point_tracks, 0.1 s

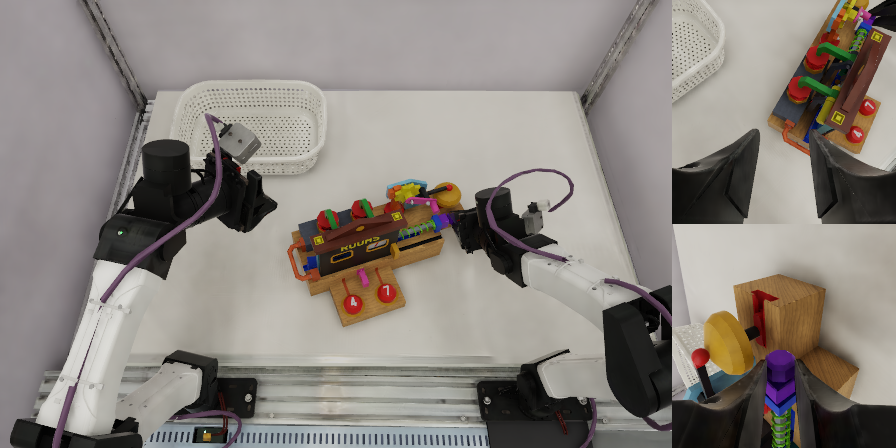R 249 -11 1011, 2 -31 95, 24 93 29, 24. L -119 -46 797, 64 -34 69, 73 55 -41, 41. Camera 958, -1 -50 -86
0: (471.9, 238.4, 0.897)
1: (456.1, 208.7, 1.005)
2: (459.6, 228.6, 1.017)
10: (200.6, 220.4, 0.714)
11: (275.2, 205.4, 0.784)
12: (249.8, 185.5, 0.809)

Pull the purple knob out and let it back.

0: (478.4, 235.9, 0.899)
1: (463.7, 207.1, 1.007)
2: (466.9, 224.8, 1.018)
10: (200.6, 220.5, 0.714)
11: (275.3, 205.5, 0.784)
12: (249.8, 185.5, 0.809)
